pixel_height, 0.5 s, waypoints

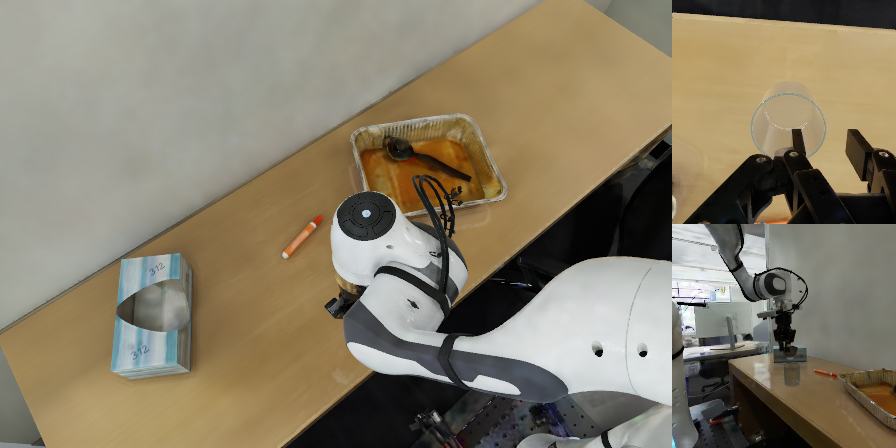R 51 814 267, 4 100 2, -75 4 -66, 40. Camera 974, 1 89 46, 100 -1 0

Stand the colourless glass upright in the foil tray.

R348302140501501501501
